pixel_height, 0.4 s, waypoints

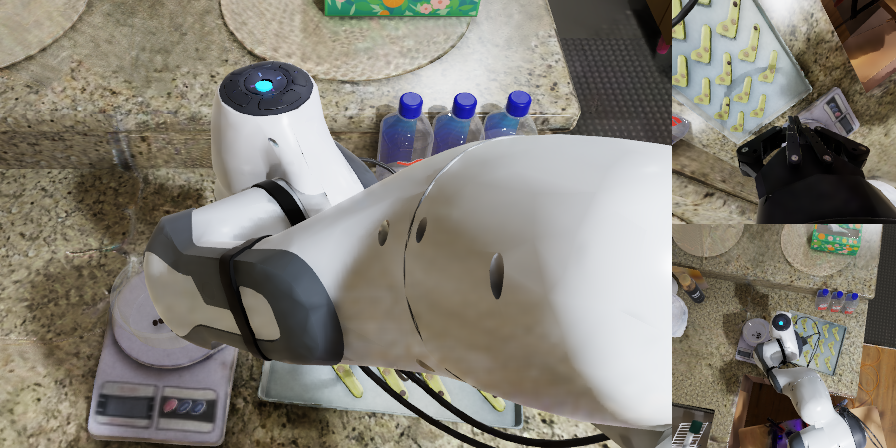R -62 715 415, -5 100 4, -71 0 -70, 5. Camera 812, 2 80 60, 100 -2 0

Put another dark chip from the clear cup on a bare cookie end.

R353363055495528495495
